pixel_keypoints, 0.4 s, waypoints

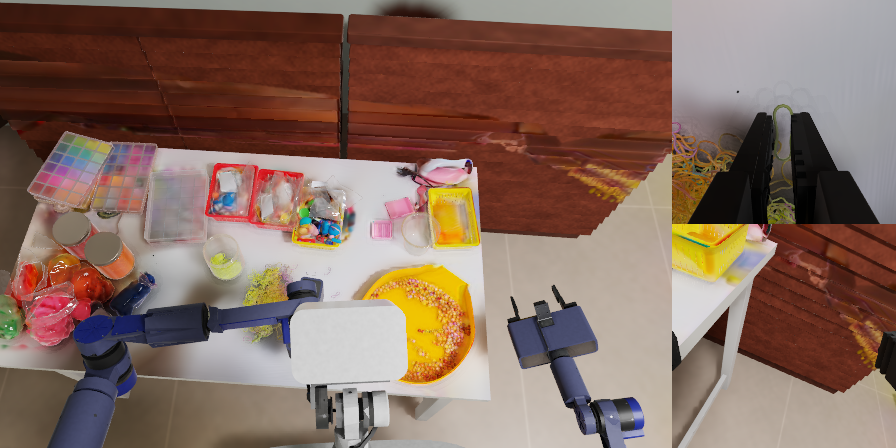R 427 158 1165, -4 -66 75, 93 -30 -21, 82. L -61 239 1183, -1 45 90, -18 88 -44, 7. Camera 1216, 0 -44 -90

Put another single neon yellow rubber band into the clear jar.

R716677500673618500721599500 L469625452470658458473644455
